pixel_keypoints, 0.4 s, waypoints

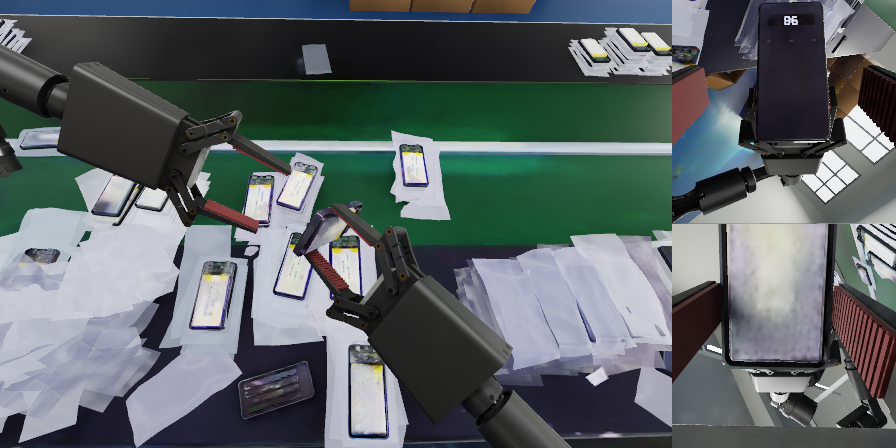R -11 12 370, -62 -62 49, -50 79 36, 65. L -81 -30 378, 84 41 35, 53 -76 -38, 83. Camera 667, 2 -49 -87

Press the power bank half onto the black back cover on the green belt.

R559622499500494520482534481 L345396502461407500424510499
